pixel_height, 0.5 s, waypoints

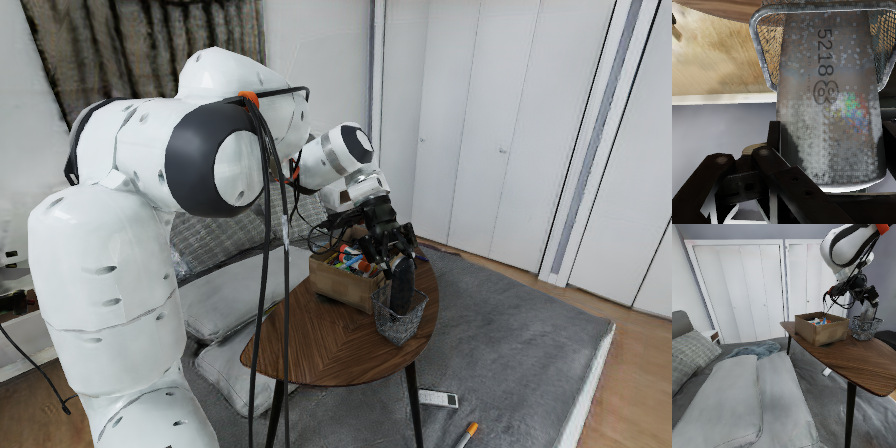R 129 416 602, 32 76 -57, 82 8 57, 65. Camera 590, -1 44 90, 100 3 0

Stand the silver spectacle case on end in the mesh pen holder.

R401285142502499499523
